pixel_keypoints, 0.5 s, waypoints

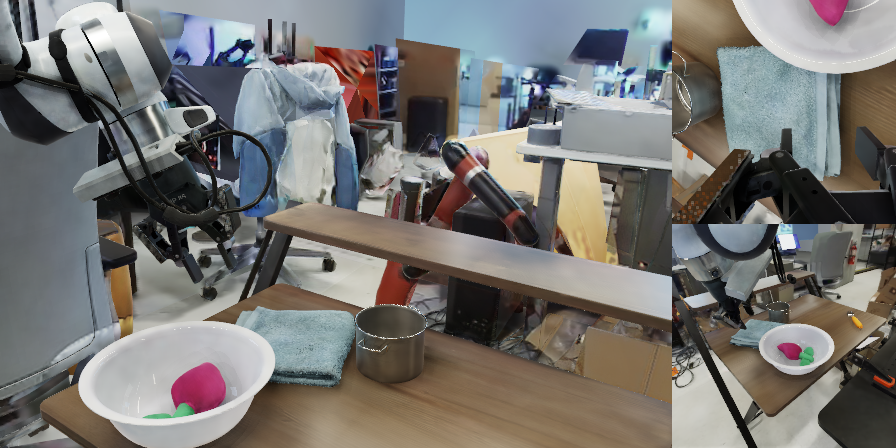R -162 58 777, 40 89 21, -90 35 26, 50. Camera 425, 0 -95 -31

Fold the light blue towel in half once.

R356546562417643564378667560
